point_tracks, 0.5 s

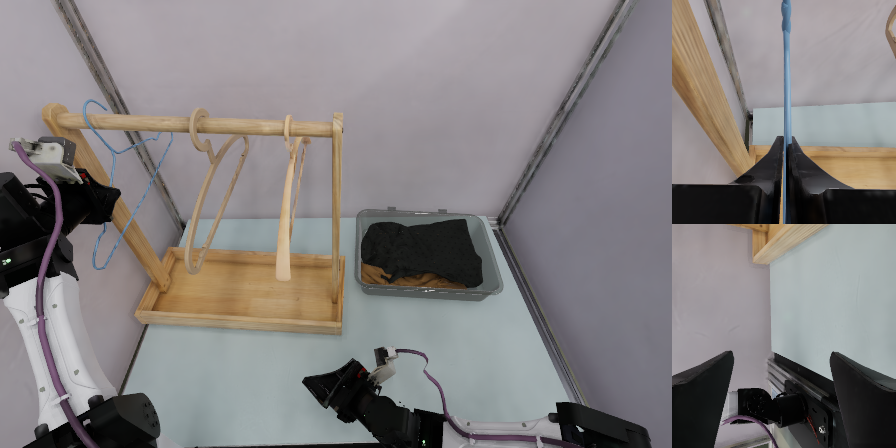R -35 341 688, -67 -33 66, 37 63 69, 80. L -441 -65 643, 5 -64 76, 100 3 -3, 4. Camera 887, 1 -67 -74
0: (360.6, 428.4, 0.609)
1: (309.1, 379.0, 0.654)
2: (328.4, 392.7, 0.723)
10: (70.9, 231.5, 0.551)
11: (117.5, 191.3, 0.643)
12: (105.6, 190.9, 0.644)

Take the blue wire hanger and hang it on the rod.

0: (360.6, 428.3, 0.609)
1: (309.0, 379.0, 0.654)
2: (328.5, 392.7, 0.723)
10: (84.3, 239.1, 0.567)
11: (127.3, 198.2, 0.657)
12: (117.6, 197.7, 0.658)
